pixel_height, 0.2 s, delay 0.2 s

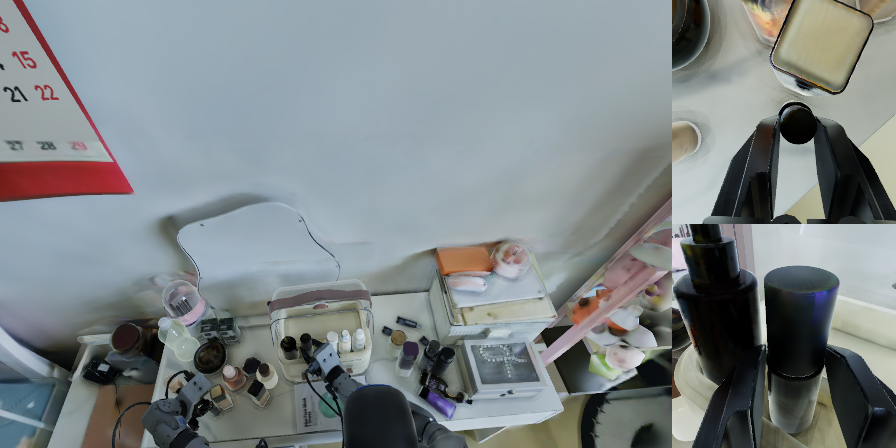R -89 936 367, -66 14 73, 74 0 67, 31. L -358 1014 240, 28 90 34, 77 0 -64, 18. Camera 1107, -1 76 65, 100 1 0

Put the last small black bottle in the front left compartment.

R308346172500500500514 L207404093501500500482
